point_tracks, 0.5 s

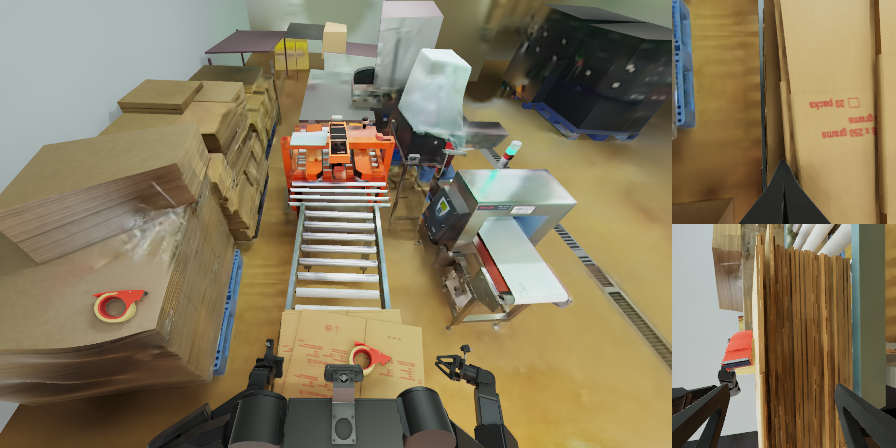R 421 563 1103, -89 -20 42, 19 66 73, 77. L -244 552 1098, 9 12 99, 100 1 -9, 0. Camera 2155, 3 -67 -74
0: (471.0, 374.2, 1.053)
1: (439.9, 358.0, 1.068)
2: (437.9, 364.9, 1.138)
10: (266.1, 371.8, 0.979)
11: (278.6, 359.4, 1.097)
12: (273.8, 359.2, 1.099)

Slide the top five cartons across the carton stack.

0: (471.0, 374.2, 1.053)
1: (439.9, 358.0, 1.068)
2: (438.0, 364.8, 1.138)
10: (272.0, 372.9, 0.980)
11: (284.7, 360.8, 1.097)
12: (280.0, 360.5, 1.099)
